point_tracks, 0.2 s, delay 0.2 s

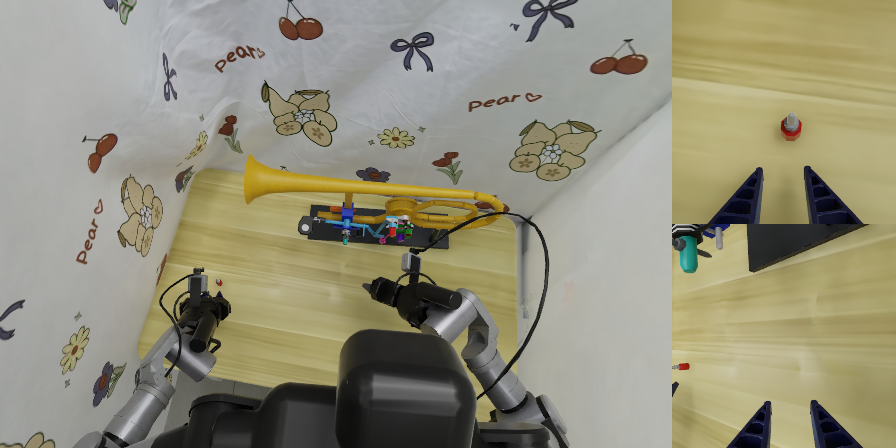R 83 155 1183, -51 -17 84, 77 35 54, 26. L -330 186 1285, -2 -36 93, 100 -1 2, 28. Camera 1292, 1 -41 -91
0: (399.7, 301.5, 1.082)
1: (362.6, 284.0, 1.171)
2: (376.2, 289.3, 1.195)
10: (202.8, 317.3, 1.173)
11: (222.4, 293.1, 1.285)
12: (204.5, 293.3, 1.284)

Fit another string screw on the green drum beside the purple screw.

0: (398.5, 302.9, 1.055)
1: (353.5, 293.1, 1.129)
2: (366.9, 292.8, 1.160)
10: (202.8, 317.5, 1.173)
11: (222.6, 293.2, 1.285)
12: (204.3, 293.4, 1.285)
